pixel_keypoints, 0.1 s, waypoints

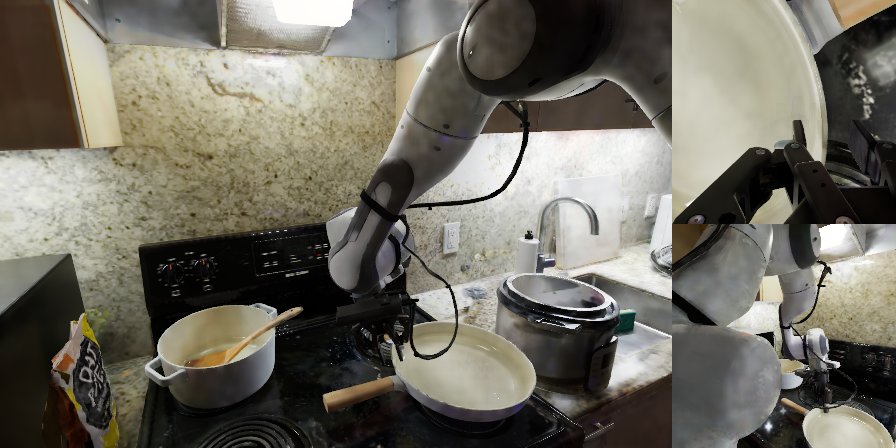R 125 298 757, 33 93 17, -92 28 26, 38. Camera 584, -3 -97 -25

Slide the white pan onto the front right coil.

R540632503561699510553702497
